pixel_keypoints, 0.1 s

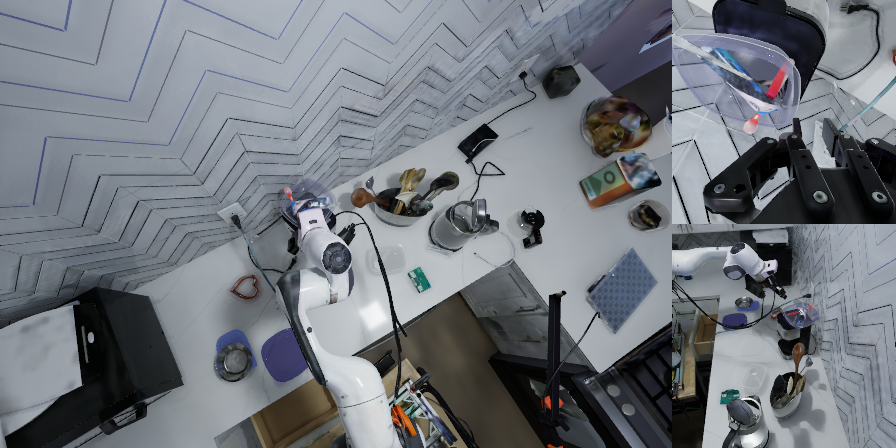R -122 16 1035, -35 -17 92, -55 83 -6, 27. Camera 1348, 0 -30 -95

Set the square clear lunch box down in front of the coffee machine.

R473514518467496516460512517
